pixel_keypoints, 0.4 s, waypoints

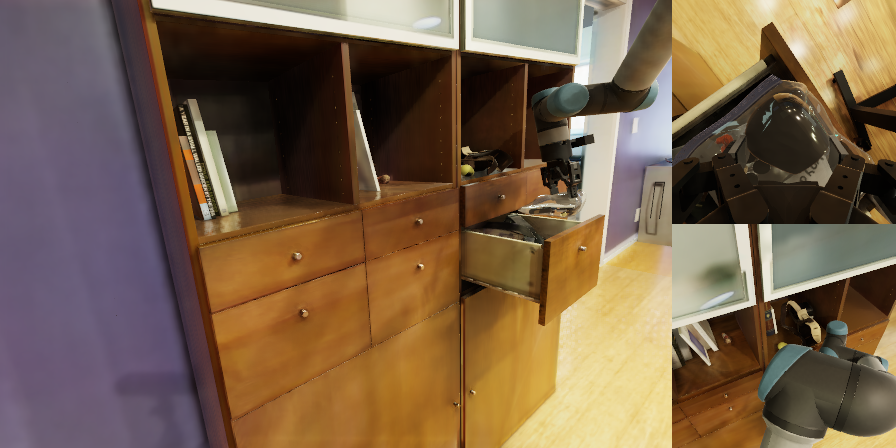R 661 -81 949, 21 98 6, -3 6 -100, 67. Camera 131, -9 -97 -23

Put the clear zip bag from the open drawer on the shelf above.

R718392498719453478730452520
